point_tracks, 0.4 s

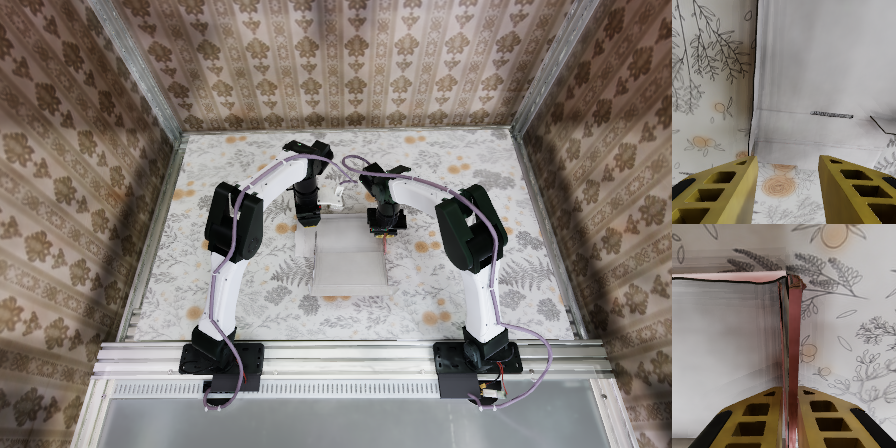R 136 29 1048, 3 51 86, 100 -1 -3, 5. L -76 -20 1048, 0 55 83, 16 82 -55, 34. Camera 946, -3 -50 -86
0: (387.9, 211.3, 0.945)
1: (379.5, 234.2, 1.049)
2: (388.5, 234.1, 1.048)
10: (306.0, 190.1, 0.948)
11: (310.2, 224.6, 1.033)
12: (308.0, 209.2, 1.063)

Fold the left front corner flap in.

0: (387.9, 211.3, 0.945)
1: (380.4, 234.2, 1.048)
2: (387.6, 234.2, 1.048)
10: (306.1, 186.2, 0.958)
11: (310.2, 218.9, 1.048)
12: (310.5, 202.9, 1.075)
